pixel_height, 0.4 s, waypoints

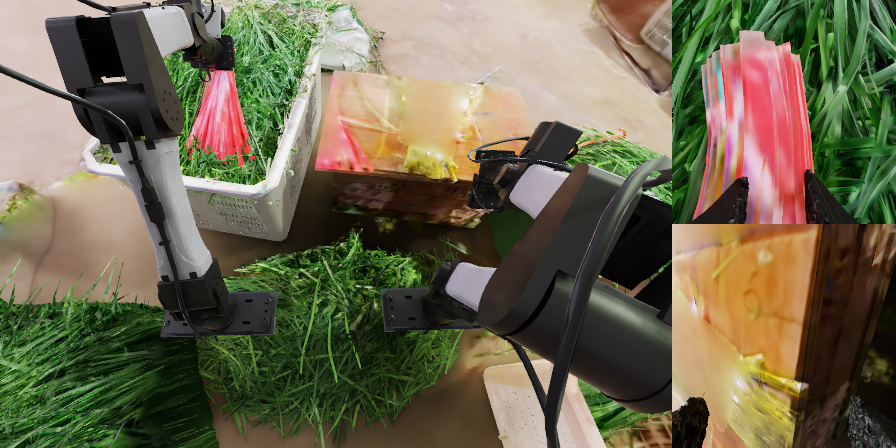R 317 495 361, 9 74 66, -3 67 -74, 70. L -285 448 690, -1 71 70, 100 -1 2, 25. Camera 840, 0 90 44, 100 0 0

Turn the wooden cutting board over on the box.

R440171337527502504501 L225062392500500500475
